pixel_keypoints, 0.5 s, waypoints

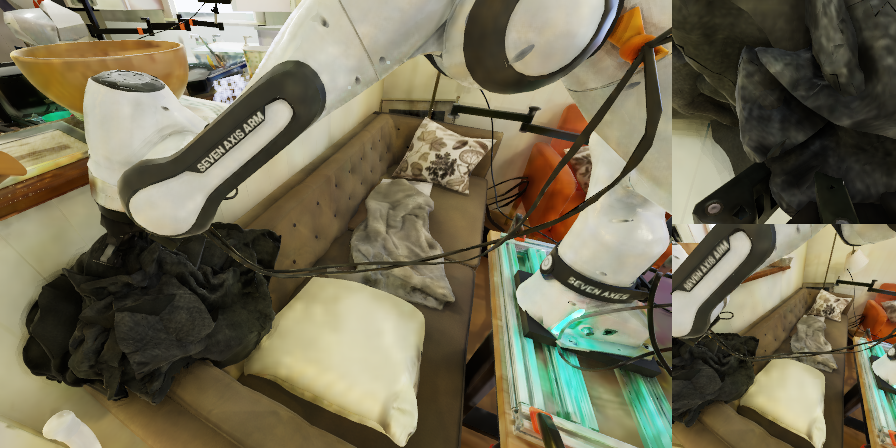R -390 73 506, -44 70 56, -3 61 -79, 10. Camera 802, 2 -78 -63

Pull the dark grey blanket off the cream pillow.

R297496525308538558282584485
